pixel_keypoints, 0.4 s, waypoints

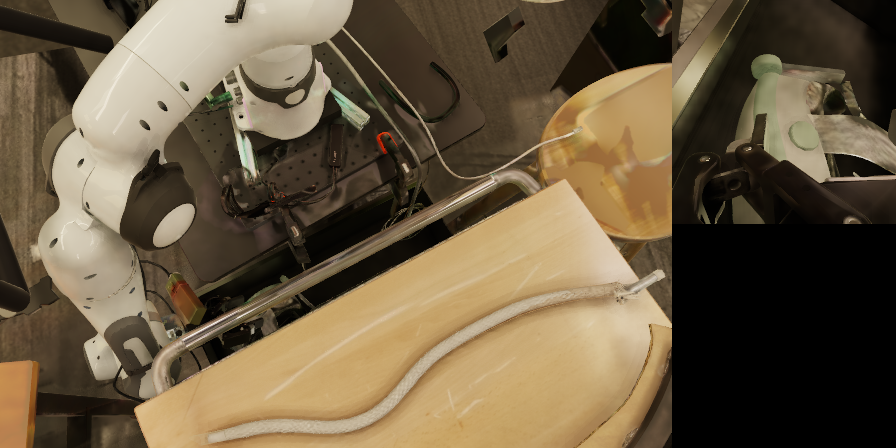R -183 190 1237, 79 -21 57, 60 46 -66, 84. Camera 1514, 0 -33 -95

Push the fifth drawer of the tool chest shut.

R345618493400590462405617478
